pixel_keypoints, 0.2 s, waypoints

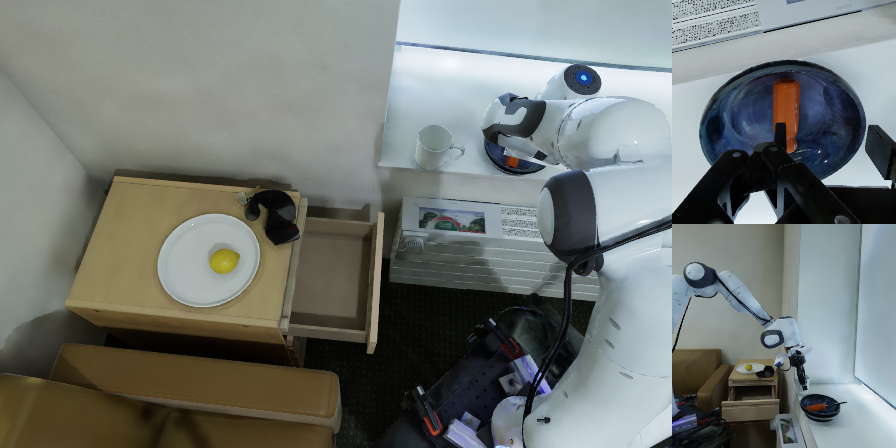R 455 -200 1159, 4 18 98, -95 -31 9, 58. Camera 1321, -1 -45 -89

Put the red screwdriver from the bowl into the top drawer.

R702350508702387504669372508
